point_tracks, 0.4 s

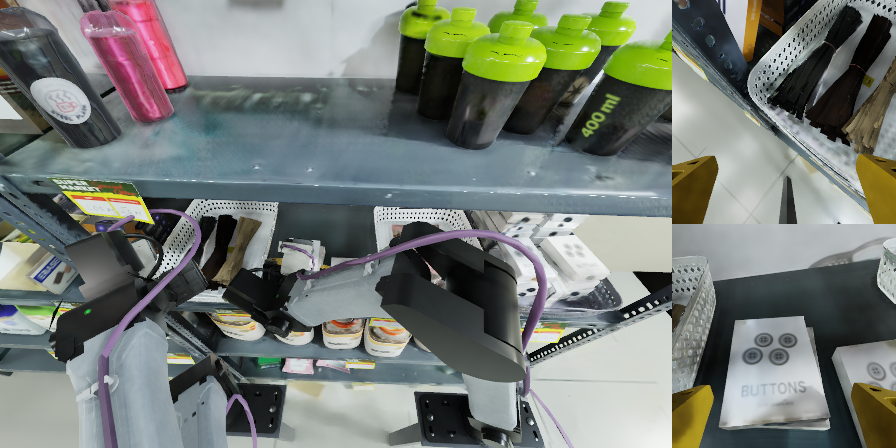R -81 99 600, 9 -34 93, 99 15 -5, 92. L -332 127 488, -41 11 90, 79 -45 42, 93. Camera 584, 0 -67 -74
0: (288.1, 296.7, 0.488)
1: (278.6, 262.1, 0.603)
2: (325.1, 269.3, 0.598)
10: (146.5, 300.1, 0.380)
11: (193.0, 274.7, 0.512)
12: (129.8, 307.5, 0.465)

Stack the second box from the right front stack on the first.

0: (329.3, 271.0, 0.476)
1: (305.1, 260.4, 0.595)
2: (352.8, 253.6, 0.597)
10: (146.6, 300.2, 0.380)
11: (193.2, 274.8, 0.512)
12: (129.8, 307.6, 0.465)
